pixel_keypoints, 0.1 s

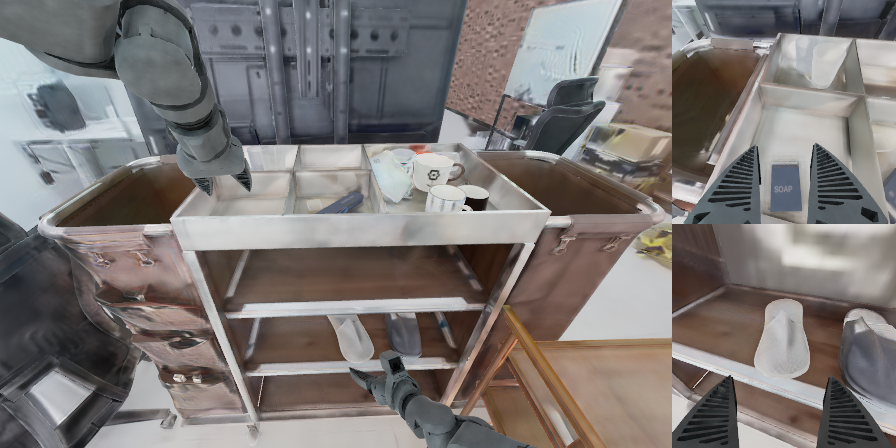R 107 436 844, -28 10 95, 93 -20 29, 118. L -233 -79 589, -16 29 94, 97 -15 21, 70. Base. Camera 745, 0 -83 -56

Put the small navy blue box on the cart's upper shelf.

R552734500513721498554696502 L380406511417444509372452508 B500500500
